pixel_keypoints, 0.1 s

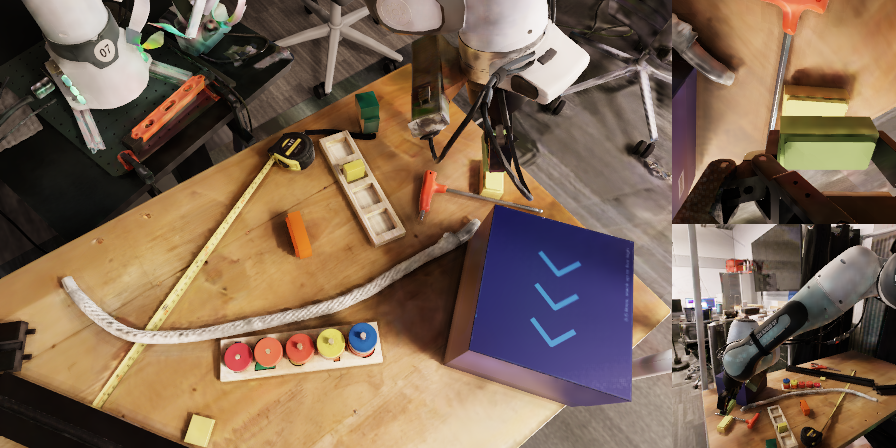R 232 -110 629, 27 47 84, 10 -88 46, 63. Camera 602, 0 -45 -89

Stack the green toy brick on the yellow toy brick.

R673309520666412533666378502
